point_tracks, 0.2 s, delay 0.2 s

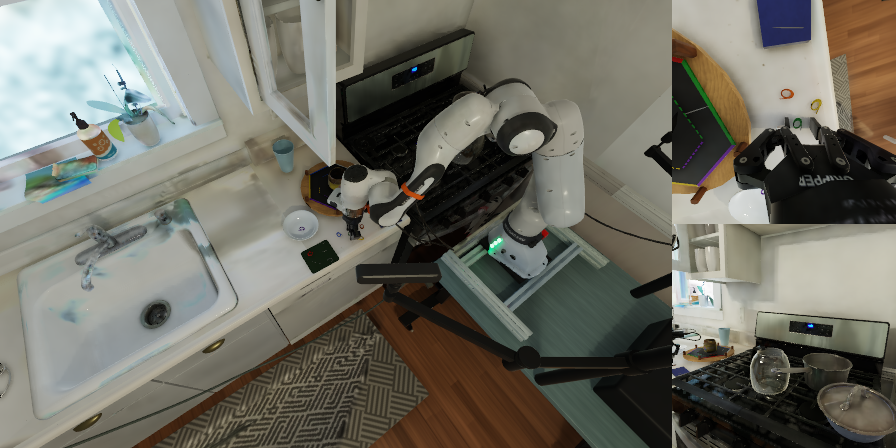R 59 35 1207, 0 53 85, 25 82 -51, 41. Camera 1056, 0 -53 -85
0: (352.7, 215.8, 1.105)
1: (349.2, 226.5, 1.222)
2: (353.6, 239.6, 1.191)

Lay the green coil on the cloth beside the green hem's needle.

0: (352.7, 215.7, 1.105)
1: (350.6, 230.7, 1.212)
2: (352.0, 235.1, 1.202)
